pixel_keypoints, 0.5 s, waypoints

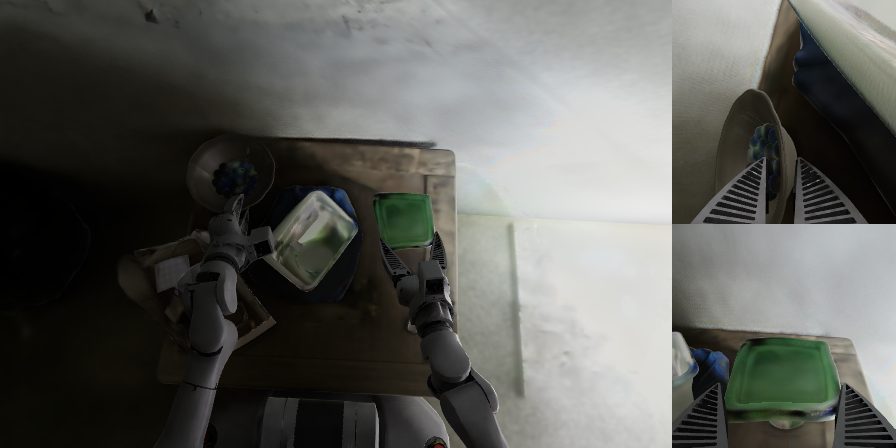R 157 36 1339, -12 -67 73, 99 -10 8, 110. L -214 -43 1405, 3 -53 85, 23 83 51, 26. Camera 1318, 0 -41 -91

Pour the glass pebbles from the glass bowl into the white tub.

R584587500540530500603519500 L397516500408478496405467505
